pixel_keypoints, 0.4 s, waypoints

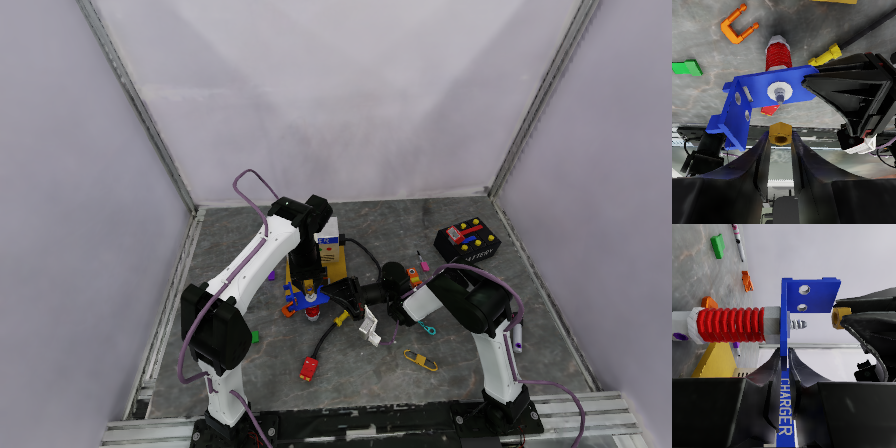R -27 188 853, -97 20 -16, -1 -63 -77, 6. L -67 159 788, 2 61 79, 99 -13 8, 22. Camera 893, -2 -66 -76

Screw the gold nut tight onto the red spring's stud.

R532588500490605496490601504 L469561519477595518469596521
